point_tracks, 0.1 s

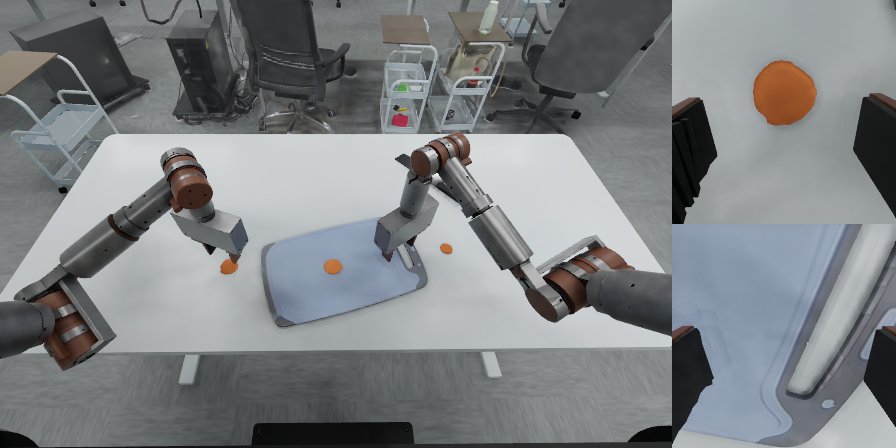R 157 60 806, -1 60 80, 81 -47 36, 69. L -271 68 771, -1 60 80, 93 30 -21, 59. Base. Head 0 53. Camera 721, 1 -60 -80
0: (407.2, 218.2, 0.710)
1: (385.1, 256.5, 0.790)
2: (411.0, 239.2, 0.822)
10: (208.5, 222.1, 0.676)
11: (237.9, 257.7, 0.763)
12: (209.8, 247.2, 0.780)
base: (0.000, 0.000, 0.000)
head: (0.000, 0.924)

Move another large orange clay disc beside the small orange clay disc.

0: (385.5, 221.7, 0.705)
1: (365.2, 259.4, 0.785)
2: (392.7, 242.9, 0.815)
10: (208.6, 222.1, 0.675)
11: (238.0, 257.8, 0.763)
12: (209.8, 247.1, 0.780)
head: (0.000, 0.921)
